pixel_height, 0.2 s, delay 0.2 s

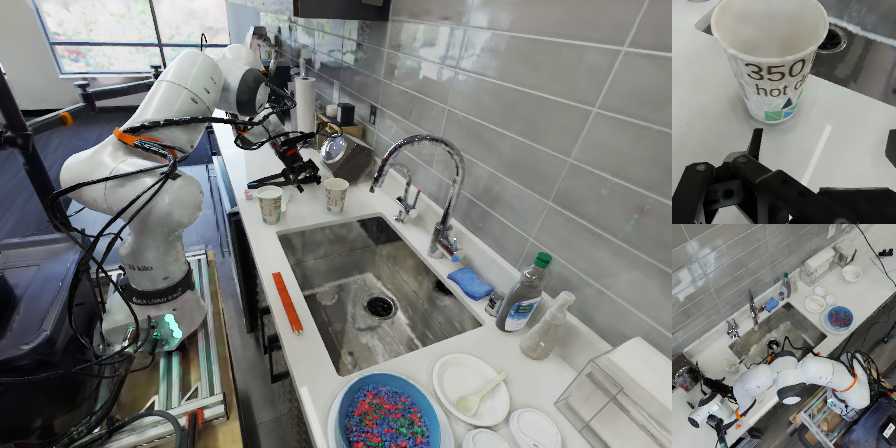R -59 580 1080, 59 62 -51, -65 0 -76, 88. Camera 657, 3 56 83, 100 -5 0

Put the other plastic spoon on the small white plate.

R306188081525530523499
